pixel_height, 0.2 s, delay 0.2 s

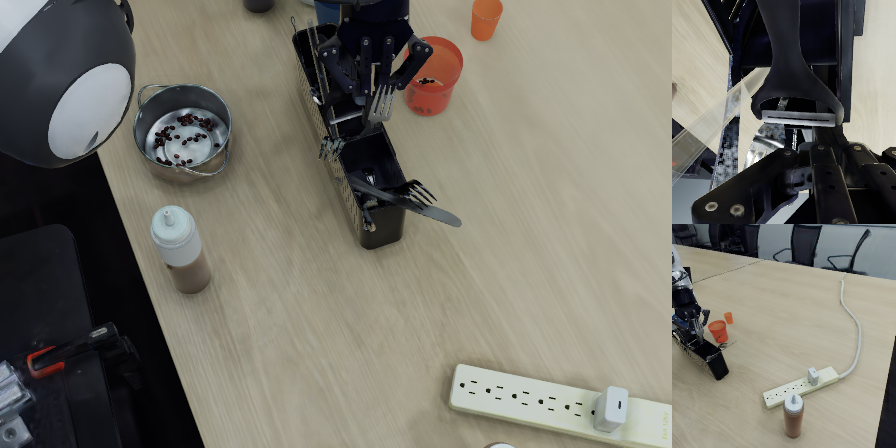R 40 870 539, -2 79 -61, 99 12 13, 7. Camera 998, 0 91 42, 100 0 0

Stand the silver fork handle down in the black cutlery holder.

R371115130501499501517
